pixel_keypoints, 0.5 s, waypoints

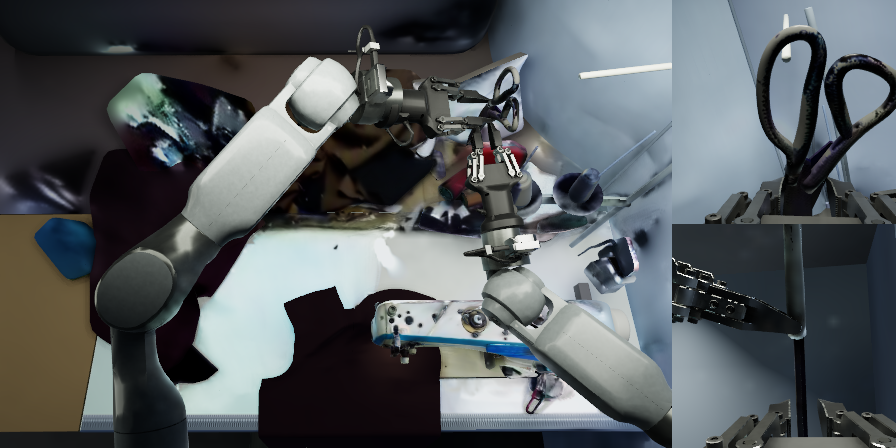R 253 -176 865, -13 -98 17, 99 -12 6, 22. L 243 -182 805, 93 -3 36, 10 98 -17, 33. Camera 1297, 0 -40 -91

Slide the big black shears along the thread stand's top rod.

R658447498640349499651347498 L585326499653364496646298501
